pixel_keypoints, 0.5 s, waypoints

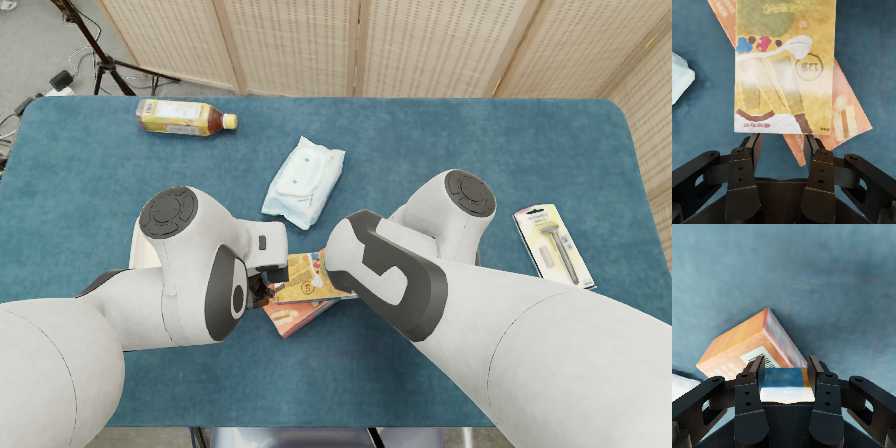R 56 88 788, -31 38 87, 9 92 -37, 40. L -125 99 778, 18 35 92, 9 93 -37, 40. Camera 844, 1 -37 -93

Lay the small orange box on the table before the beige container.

R550536458520546464523595463 L400552457428603464427557463
